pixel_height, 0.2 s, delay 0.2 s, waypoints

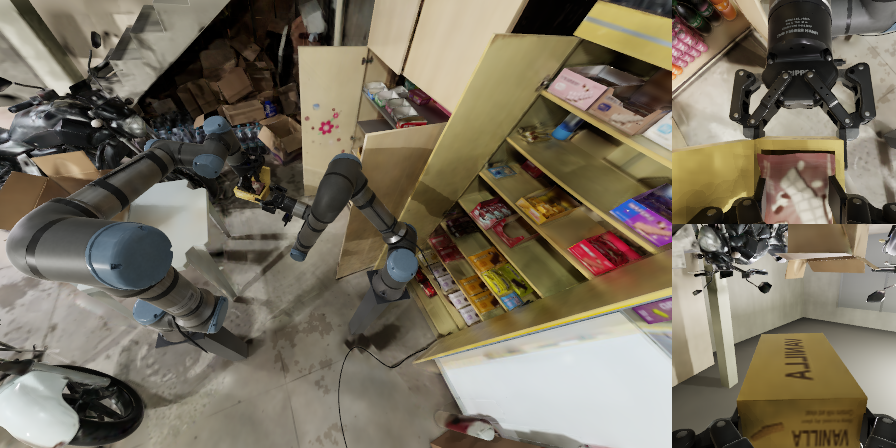R -268 756 717, -94 -22 26, -27 2 -96, 79. L -278 723 718, 20 97 13, -26 18 -95, 52. Camera 1188, 8 80 60, 100 -10 0

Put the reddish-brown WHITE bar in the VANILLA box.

R260192432501500500482 L256187465500499500504
